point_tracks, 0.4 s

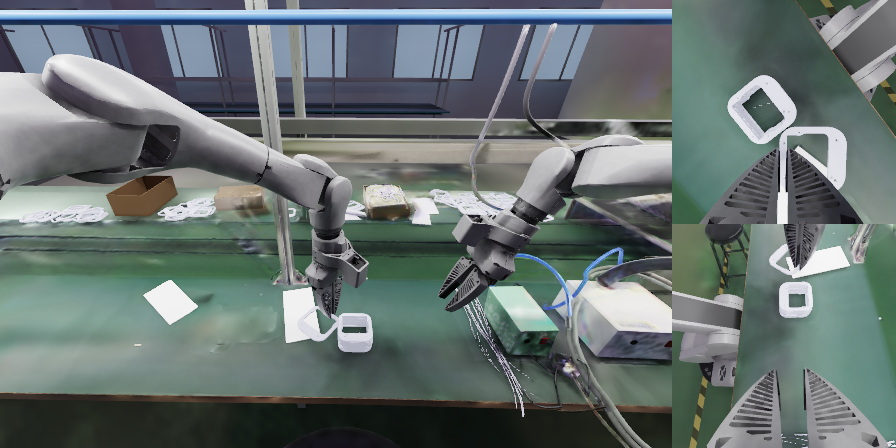R 259 175 627, -41 79 45, -1 -50 87, 33. L -15 225 696, 0 86 51, -63 39 -67, 8. Base. Camera 627, 0 -86 -50
0: (481.9, 261.9, 0.573)
1: (452.4, 308.4, 0.604)
2: (444.0, 291.5, 0.650)
10: (329.3, 275.7, 0.635)
11: (326.4, 314.8, 0.687)
12: (333.4, 308.2, 0.705)
base: (0.000, 0.000, 0.000)

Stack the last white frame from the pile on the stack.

0: (481.9, 261.9, 0.573)
1: (452.4, 308.5, 0.604)
2: (444.0, 291.4, 0.650)
10: (346.1, 271.7, 0.651)
11: (343.3, 309.6, 0.704)
12: (346.9, 304.5, 0.719)
